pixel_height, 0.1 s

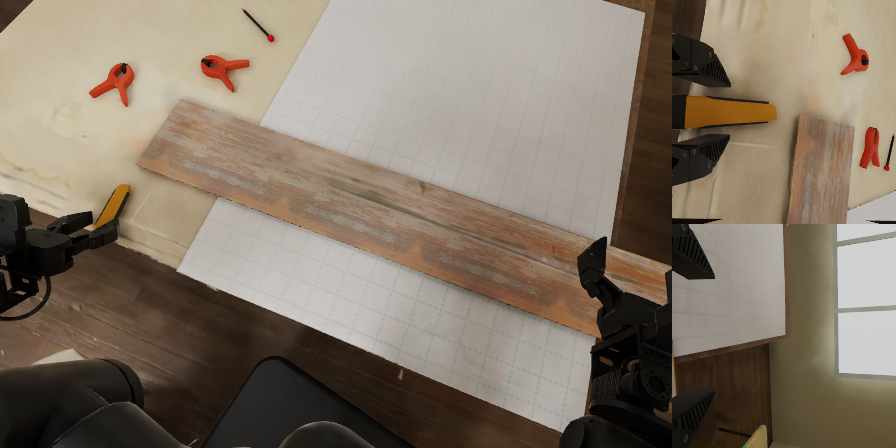R 484 624 220, 41 25 88, 91 1 -42, 108. L -476 767 326, 17 71 69, 97 0 -23, 54. Camera 792, 0 92 39, 100 0 0

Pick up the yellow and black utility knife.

L105220019500500500496
